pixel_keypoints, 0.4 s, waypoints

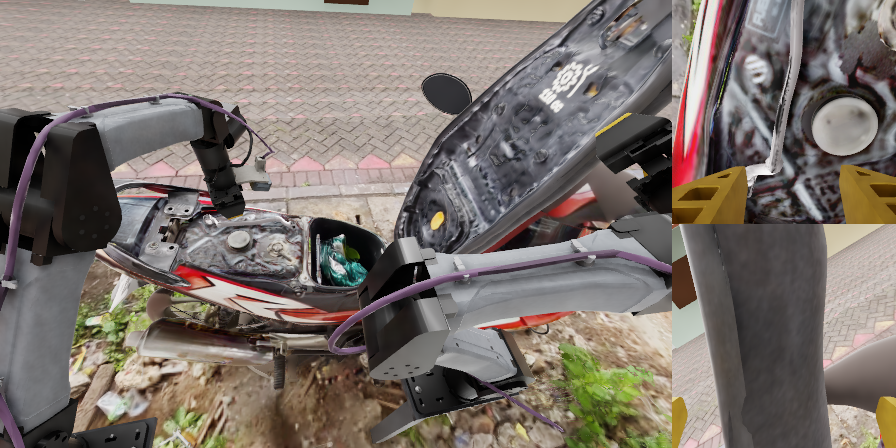R 390 -97 356, 13 -74 67, 85 43 31, 92. L -246 -43 655, -4 60 80, 43 74 -53, 43. Camera 561, 11 -69 -71

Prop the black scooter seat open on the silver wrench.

R850505563772363515821420517 L400428563412495553411470550
